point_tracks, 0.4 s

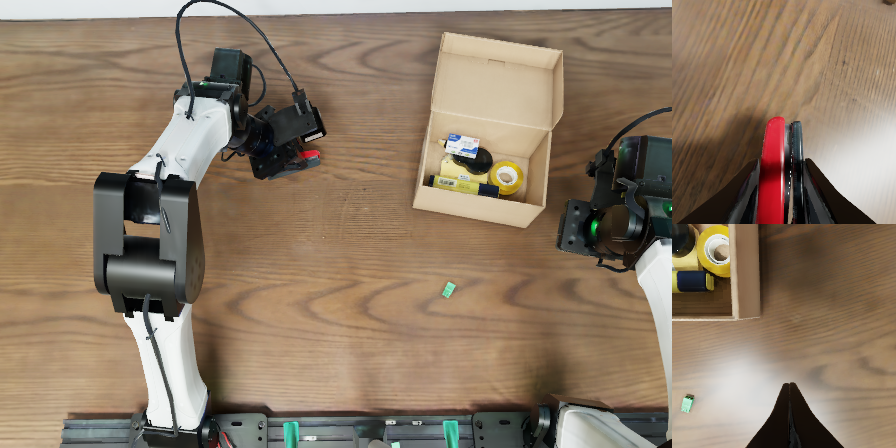R 343 12 789, 7 3 100, 98 18 -7, 0. L -62 -110 928, 56 18 81, 29 87 -39, 27. Camera 895, -1 -33 -95
0: (616.2, 230.5, 0.669)
1: (572.3, 231.0, 0.790)
2: (586.7, 233.6, 0.788)
10: (248.3, 135.3, 0.832)
11: (302.0, 169.4, 0.919)
12: (294.7, 145.9, 0.938)

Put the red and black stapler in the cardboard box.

0: (616.3, 230.3, 0.669)
1: (572.3, 230.9, 0.790)
2: (586.7, 233.5, 0.788)
10: (271.9, 112.3, 0.765)
11: (335.7, 139.4, 0.845)
12: (327.2, 121.1, 0.861)
